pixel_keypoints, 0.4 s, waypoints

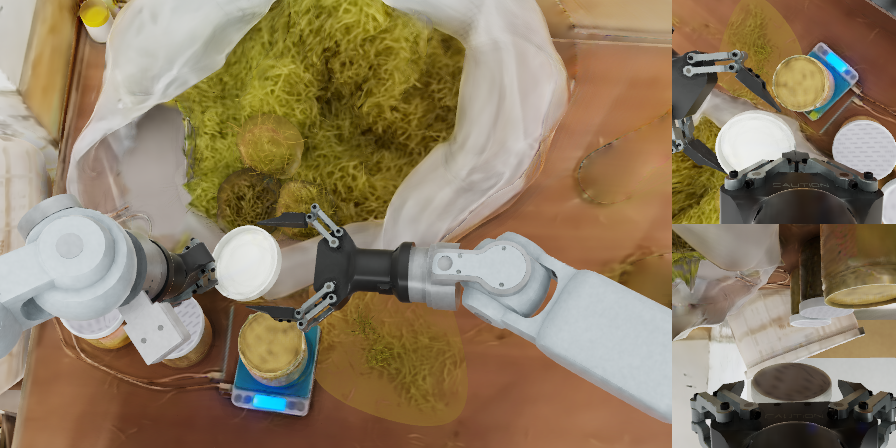R -98 47 1065, -97 -4 22, -10 95 -29, 101. L -143 67 1063, 26 11 96, -78 61 15, 1. Camera 1250, 0 -29 -96

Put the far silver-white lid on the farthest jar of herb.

R502567503409487503396636503 L334577500373591500383579500
